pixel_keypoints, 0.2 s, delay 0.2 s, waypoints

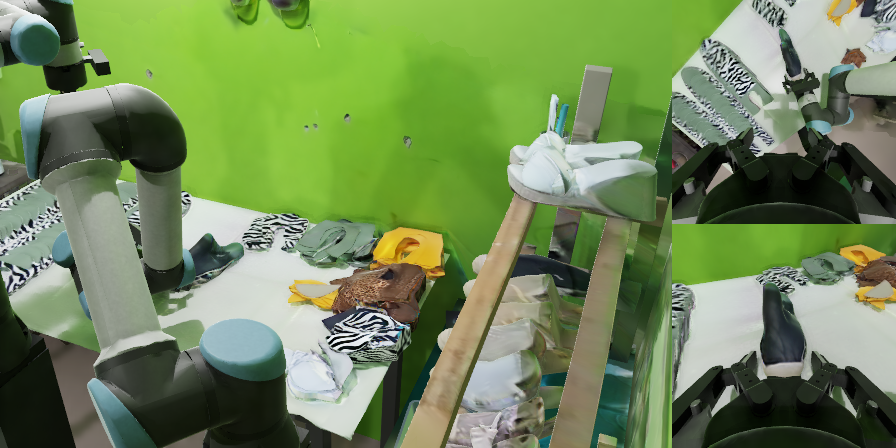R -361 122 1576, 56 26 79, 69 37 -62, 85. L -516 -176 1389, 0 86 52, 44 46 -77, 85. Camera 937, 0 -86 -52

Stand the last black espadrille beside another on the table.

R296550486325553489352582486 L233284500
